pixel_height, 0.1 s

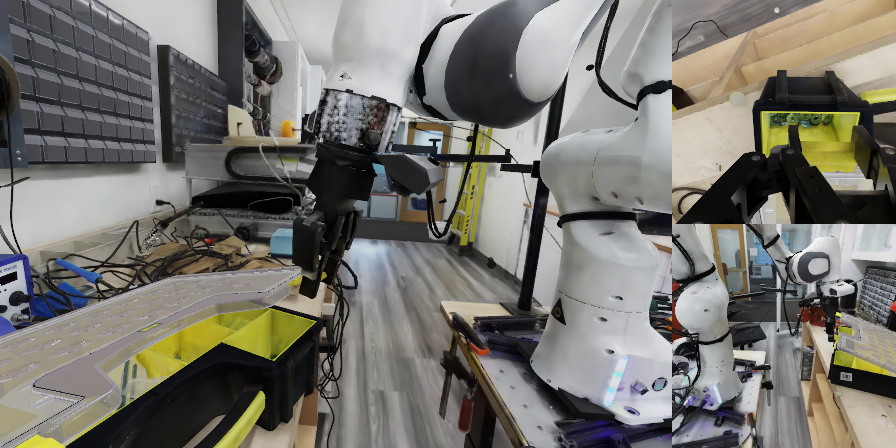R -14 149 375, -18 98 9, -41 1 -91, 43. Camera 337, 1 20 98, 100 -5 0

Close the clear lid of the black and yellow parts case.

R324318140496500494460
